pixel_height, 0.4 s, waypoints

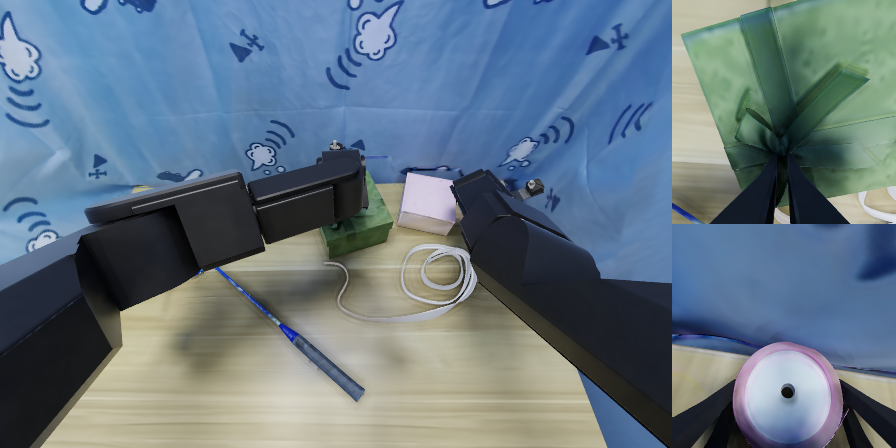R 422 617 398, 77 63 13, 16 0 -99, 75. L 0 522 358, -2 98 18, 100 1 7, 8. Base. Camera 636, -1 85 53, 100 1 0

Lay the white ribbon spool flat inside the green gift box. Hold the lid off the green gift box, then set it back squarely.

R491191129489460509494 L344203149498500498496 B500500501
